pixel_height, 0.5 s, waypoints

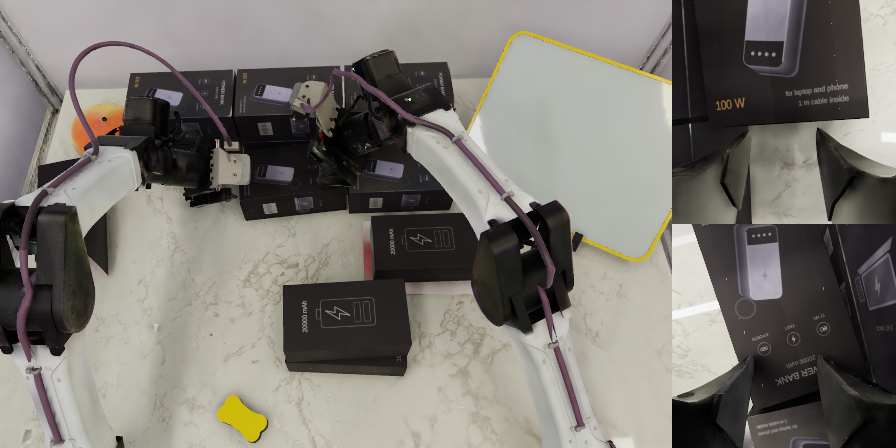R -31 758 508, -73 66 15, 21 1 98, 50. L -197 801 509, 70 66 28, 2 37 -93, 51. Camera 850, -2 89 47, 100 2 0

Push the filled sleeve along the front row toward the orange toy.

R327173067499500498501 L237182047498499501499
